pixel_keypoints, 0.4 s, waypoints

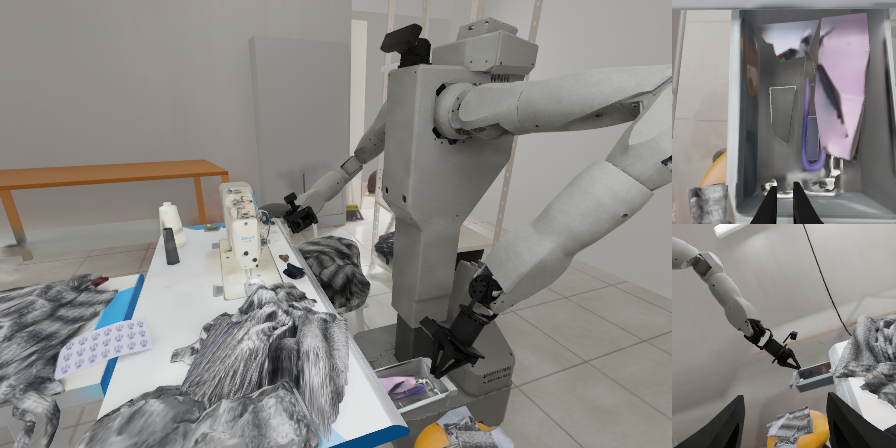R -95 -13 1166, 40 4 -91, -81 48 -34, 49. L 222 325 733, -50 86 11, -35 -31 88, 9. Camera 537, 0 -94 -34

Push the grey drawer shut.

R463493500482487501464503498 L647647549611703535616712547
